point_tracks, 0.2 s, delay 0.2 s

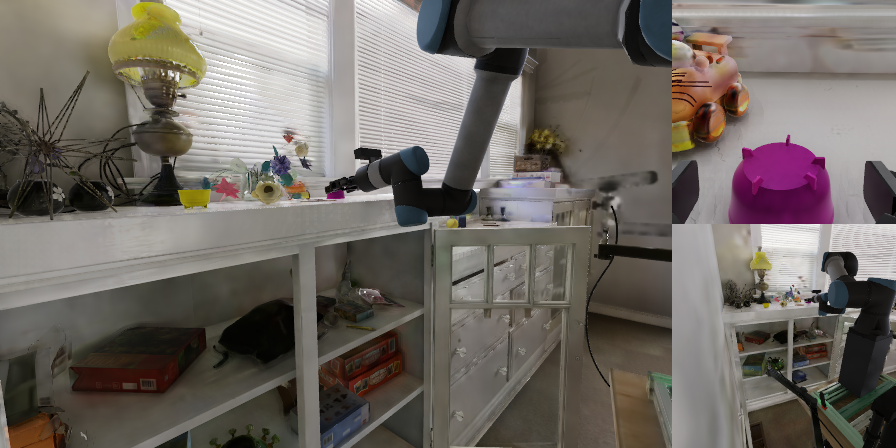R 6 -106 1010, -68 18 71, 71 -9 70, 85. Camera 421, -2 -99 -11
0: (366.9, 179.0, 0.924)
1: (325.6, 190.2, 0.973)
2: (349.5, 189.6, 1.046)

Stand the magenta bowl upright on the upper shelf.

0: (364.5, 180.2, 0.931)
1: (328.5, 191.2, 0.993)
2: (343.3, 190.7, 1.039)
